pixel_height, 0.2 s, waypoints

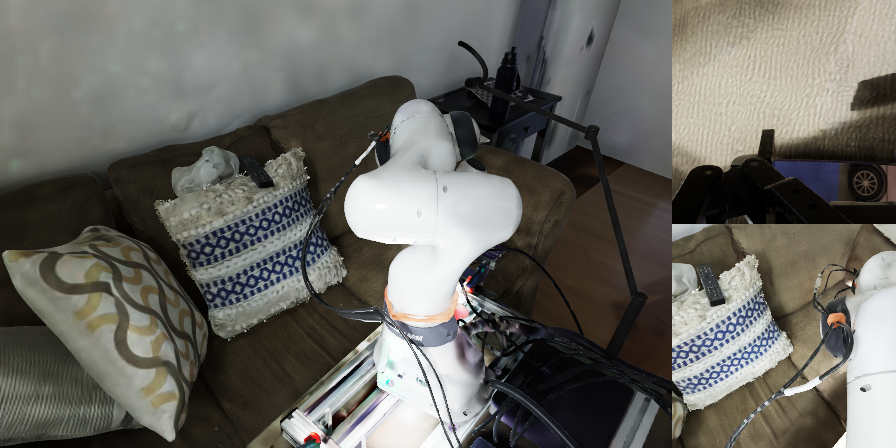R 329 954 1263, -21 96 18, 68 2 73, 76. Camera 1158, 0 57 82, 100 0 0

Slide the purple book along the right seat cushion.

R434247175502506504500
